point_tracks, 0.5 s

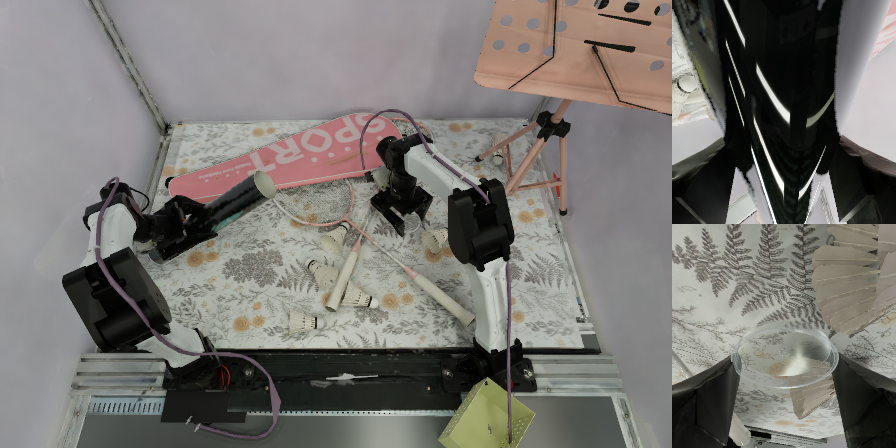R 187 -2 1053, 4 53 84, 76 -57 32, 67. L -304 -3 961, 50 3 87, -35 -91 23, 66. Camera 955, -3 -51 -86
0: (414.2, 195.7, 0.952)
1: (396.6, 233.1, 1.039)
2: (420.5, 213.9, 1.067)
10: (161.6, 221.0, 0.857)
11: (200.9, 206.2, 0.971)
12: (211.1, 239.5, 0.951)

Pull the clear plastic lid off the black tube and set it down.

0: (407.2, 207.5, 0.972)
1: (395.0, 237.5, 1.068)
2: (407.9, 227.4, 1.083)
10: (161.6, 220.9, 0.857)
11: (203.3, 213.9, 0.966)
12: (208.6, 231.4, 0.956)
